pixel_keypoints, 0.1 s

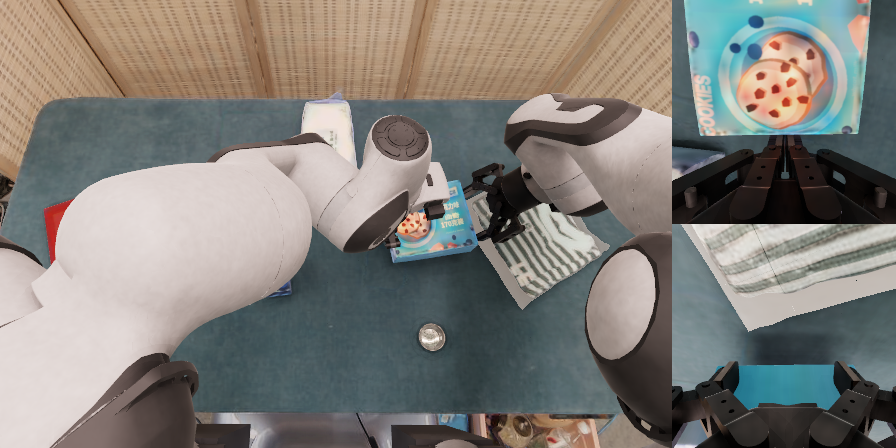R 271 -17 855, -50 37 78, 17 93 -33, 85. L 91 7 812, 4 34 94, 18 92 -34, 2. Camera 860, 1 -36 -93

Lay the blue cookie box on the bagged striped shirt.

R678452479620459482636531477 L567467493564509494562498492
